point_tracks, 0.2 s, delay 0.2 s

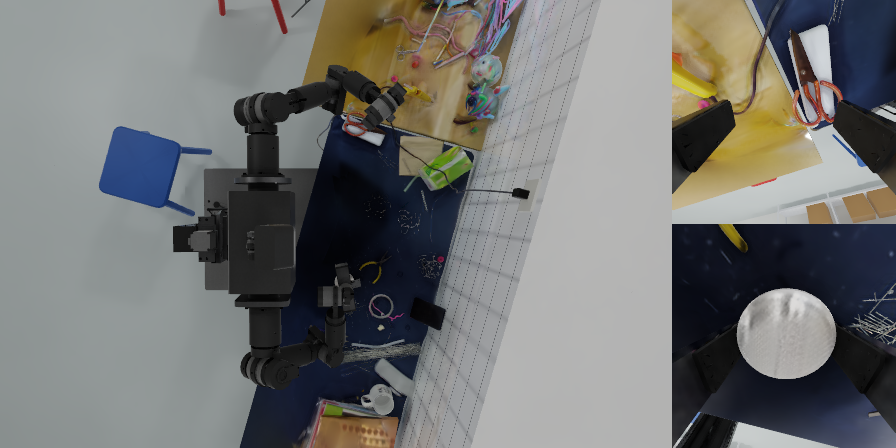R 30 212 1966, -1 -4 100, 18 98 4, 70. L 141 -382 1856, -10 -5 99, -67 74 -3, 86. Camera 1990, 2 3 -100
0: (345.3, 287.3, 1.846)
1: (342.1, 270.2, 1.964)
2: (346.5, 294.4, 1.967)
10: (383.7, 106.9, 1.737)
11: (366.7, 124.1, 1.854)
12: (387.3, 101.5, 1.858)

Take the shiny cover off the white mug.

0: (345.2, 287.1, 1.849)
1: (342.2, 270.9, 1.968)
2: (346.3, 293.4, 1.971)
